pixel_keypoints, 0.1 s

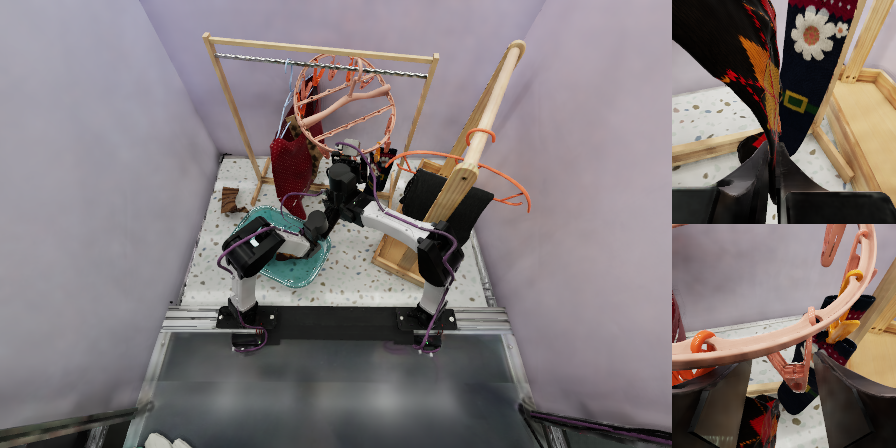R 69 -205 869, 32 -81 49, 94 22 -26, 52. L 45 -96 964, 51 -79 32, 84 39 -37, 5. Camera 973, 1 -49 -87

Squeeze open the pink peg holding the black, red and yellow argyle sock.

R511445489512400487533407488 L486496473509463478506459474
